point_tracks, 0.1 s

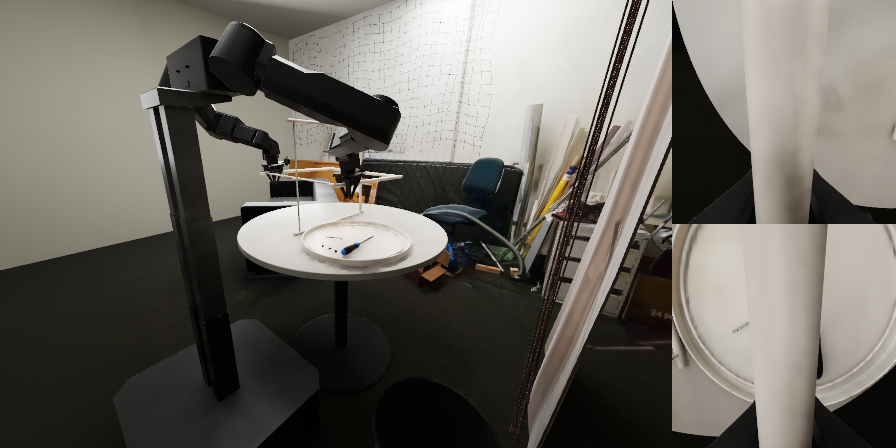R 50 -109 1002, 5 92 40, 75 22 -62, 20. L -307 -212 1293, 4 93 38, 76 22 -62, 23. Camera 409, 0 -95 -31
0: (347.7, 164.9, 0.955)
1: (344.8, 195.1, 1.015)
2: (352.8, 196.7, 0.990)
10: (271.8, 157.5, 1.248)
11: (277.6, 182.4, 1.280)
12: (272.4, 181.4, 1.306)

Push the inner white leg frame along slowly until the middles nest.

0: (347.2, 175.5, 0.952)
1: (343.5, 205.8, 1.006)
2: (351.3, 207.6, 0.981)
10: (270.1, 160.1, 1.244)
11: (274.2, 185.3, 1.275)
12: (268.9, 183.8, 1.302)
